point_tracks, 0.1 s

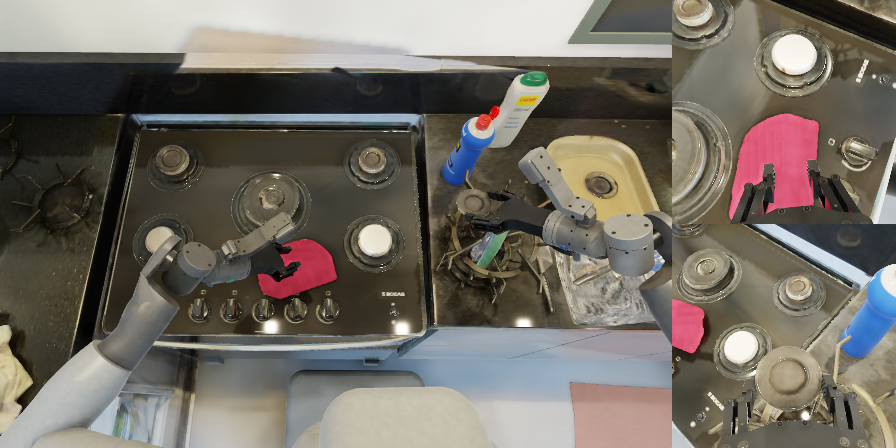R 275 -33 836, -56 -26 79, 72 -62 31, 63. L -95 71 933, 58 -1 82, 52 78 -35, 32. Camera 982, 0 -37 -93
0: (541.6, 222.3, 0.741)
1: (468.6, 219.8, 0.823)
2: (495.8, 193.0, 0.849)
10: (248.5, 262.6, 0.835)
11: (296.8, 267.8, 0.924)
12: (285.0, 247.8, 0.942)

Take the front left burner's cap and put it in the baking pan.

0: (571.6, 220.7, 0.742)
1: (508.4, 205.6, 0.839)
2: (525.2, 195.7, 0.849)
10: (245.5, 273.4, 0.848)
11: (287.6, 274.1, 0.948)
12: (272.8, 257.3, 0.963)
